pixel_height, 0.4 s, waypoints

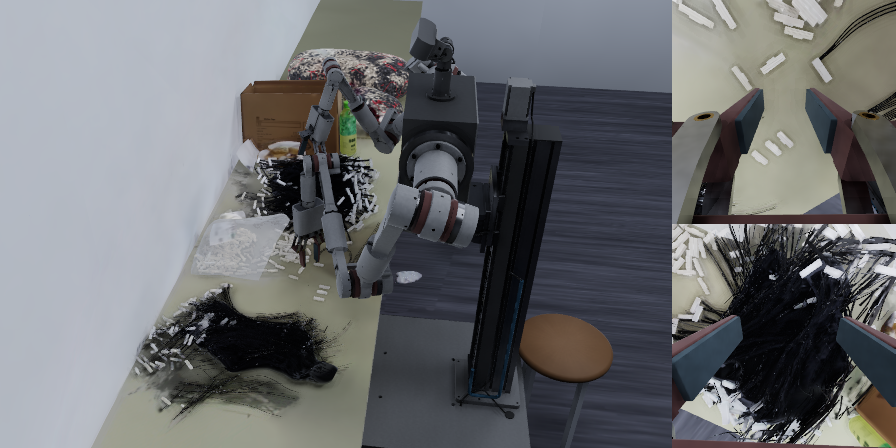R -95 1119 1991, -29 96 4, -50 -19 85, 78. L -76 1233 1621, 0 100 0, 83 0 55, 38. Camera 1288, 0 56 83, 100 0 0

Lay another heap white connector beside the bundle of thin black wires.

R307162168 L303260038500438501501
